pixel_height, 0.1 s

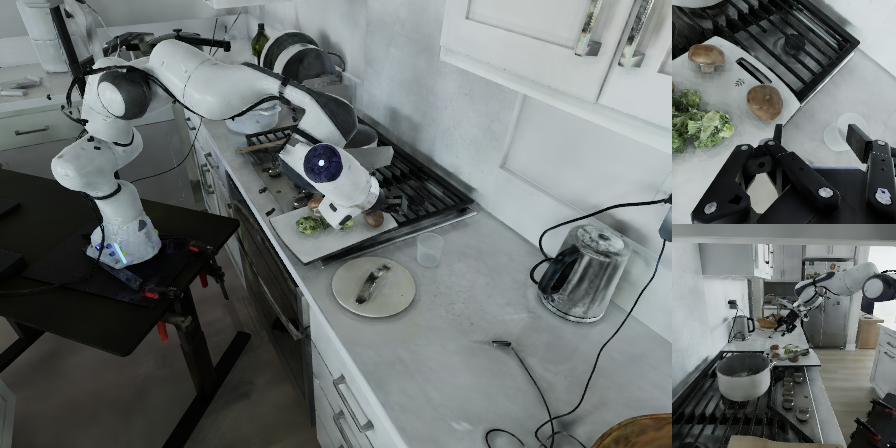R 119 596 833, 41 71 58, 91 -24 -35, 68. Camera 744, 0 61 80, 100 0 0

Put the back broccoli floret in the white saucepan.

R382208154483474496499
